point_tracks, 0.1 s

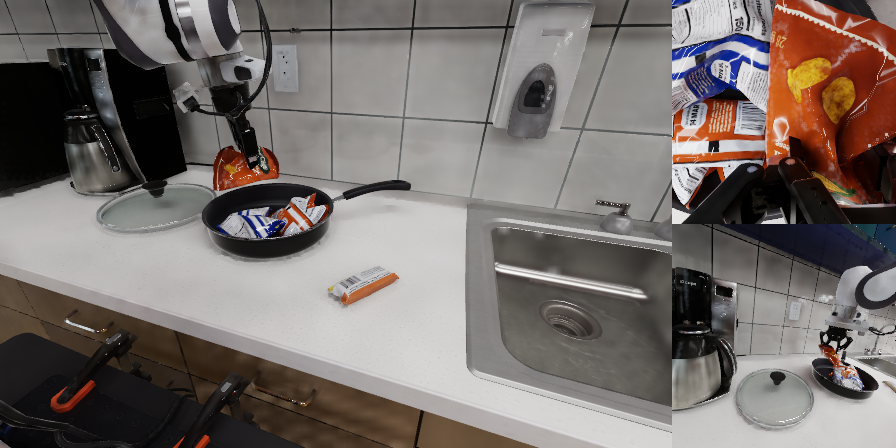R -187 -133 721, 12 83 54, -45 -44 77, 42. Camera 361, 0 -88 -47
0: (235.2, 108.0, 0.656)
1: (254.7, 168.1, 0.697)
2: (247.6, 159.7, 0.745)

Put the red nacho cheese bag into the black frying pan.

0: (241.2, 109.1, 0.659)
1: (259.2, 169.4, 0.696)
2: (253.0, 161.4, 0.746)
